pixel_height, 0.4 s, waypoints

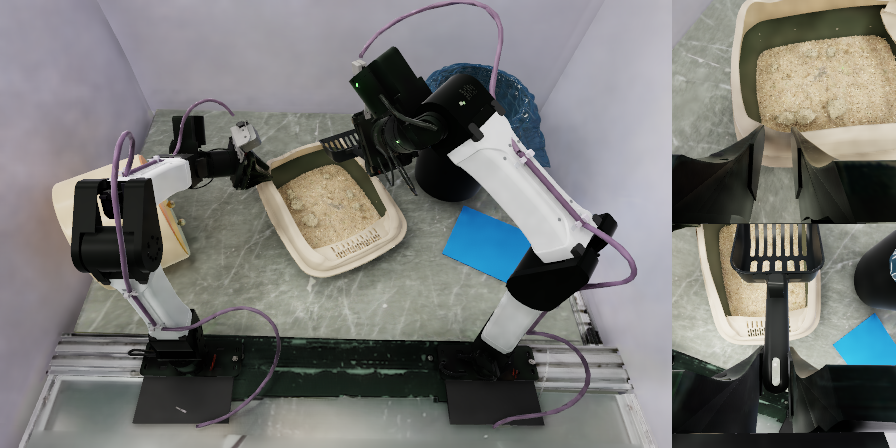R 78 523 460, -22 77 60, 92 -4 38, 22. L -153 714 601, 85 35 39, 39 8 -92, 26. Camera 848, 1 84 54, 100 -2 0

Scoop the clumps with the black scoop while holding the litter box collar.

R351198259475494494478 L266182108488497503501
